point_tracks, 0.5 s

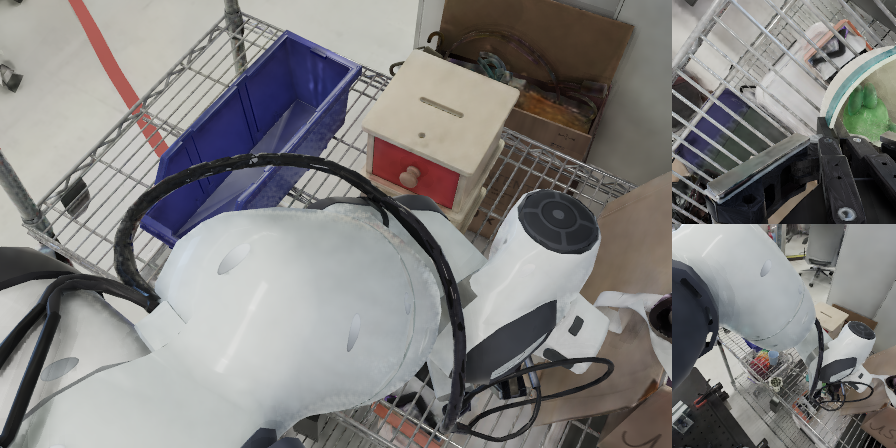R 185 177 898, 0 52 85, -19 -84 51, 5. Camera 907, 0 -53 -85
0: (505.6, 328.7, 0.796)
1: (489.4, 377.4, 0.892)
2: (483.5, 358.6, 0.904)

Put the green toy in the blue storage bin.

0: (506.1, 326.8, 0.802)
1: (489.1, 374.7, 0.898)
2: (484.6, 359.5, 0.909)
